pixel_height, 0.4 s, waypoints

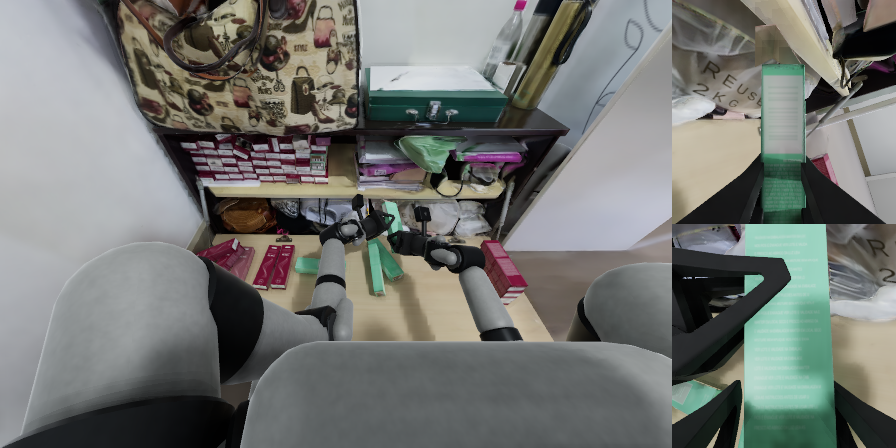R 193 571 487, -43 55 72, 89 37 25, 53. L 178 545 551, 80 20 57, 41 -87 -27, 18. Base. Camera 718, 0 72 70, 100 0 0

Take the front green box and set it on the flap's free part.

R397238149501500500482 L391219175500500501494 B500500500
